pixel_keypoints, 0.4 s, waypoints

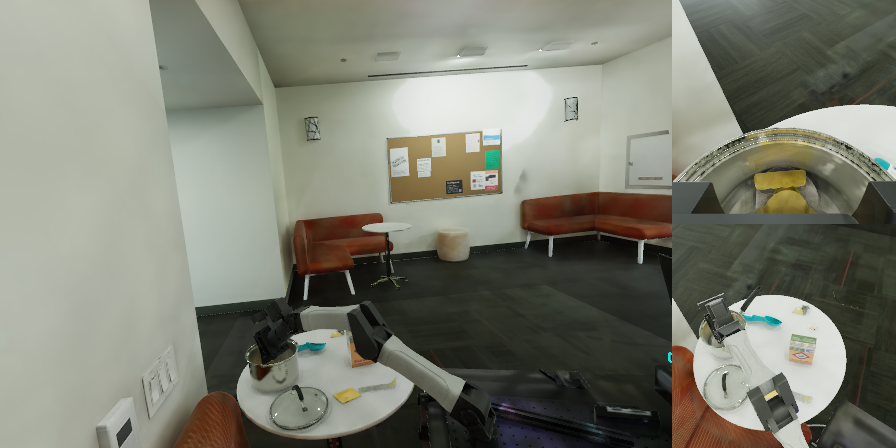R -229 467 1114, -59 60 54, 57 -16 81, 36. Camera 646, -9 -99 -14

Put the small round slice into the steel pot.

R451682500428707504438698496
